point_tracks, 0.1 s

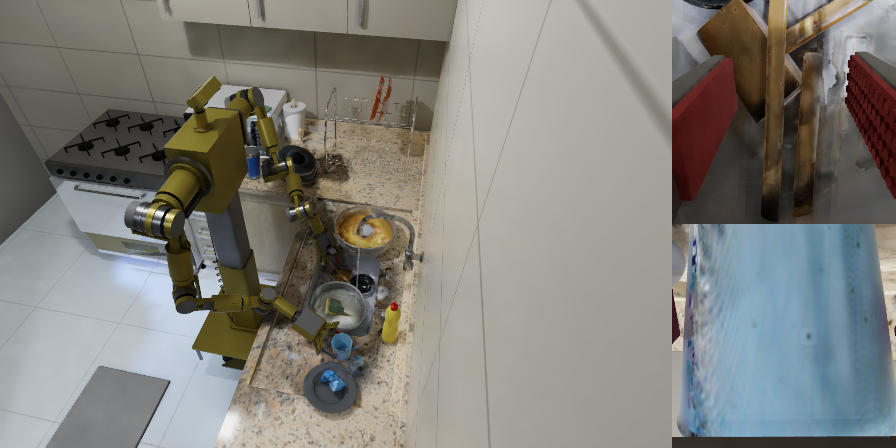R 23 468 1587, 82 56 -11, 50 -61 62, 82. L -5 192 1982, 32 74 59, -72 59 -36, 45. Camera 1634, 0 -72 -69
0: (316.1, 329.3, 1.601)
1: (335.4, 358.8, 1.556)
2: (348.6, 337.3, 1.619)
10: (326.5, 246.7, 1.911)
11: (329.9, 269.1, 1.970)
12: (339.9, 260.4, 1.994)

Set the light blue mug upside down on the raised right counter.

0: (318.3, 330.5, 1.598)
1: (337.6, 360.2, 1.553)
2: (350.8, 338.6, 1.617)
10: (326.7, 246.5, 1.913)
11: (330.1, 268.9, 1.973)
12: (340.0, 260.3, 1.996)
